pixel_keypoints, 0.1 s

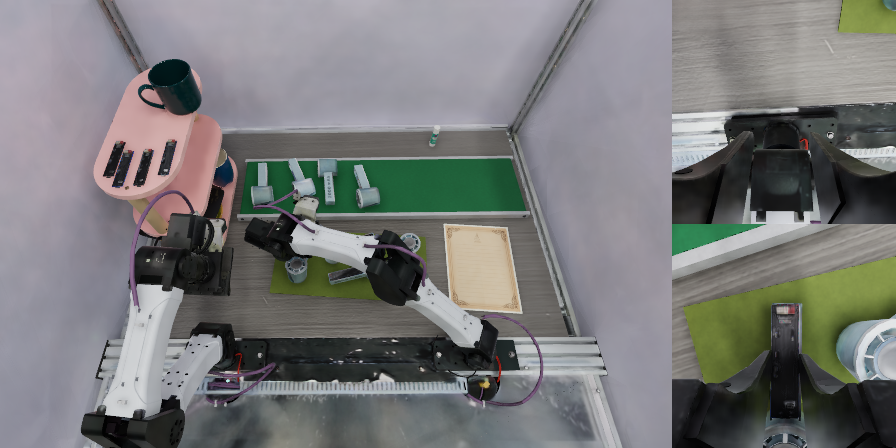R -83 49 1020, 23 -22 95, 95 24 -17, 22. L -268 142 822, 4 17 98, 100 3 -4, 46. Camera 966, -2 -49 -87

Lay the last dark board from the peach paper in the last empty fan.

R455545498465525497474528499 L359594500397595500365594500
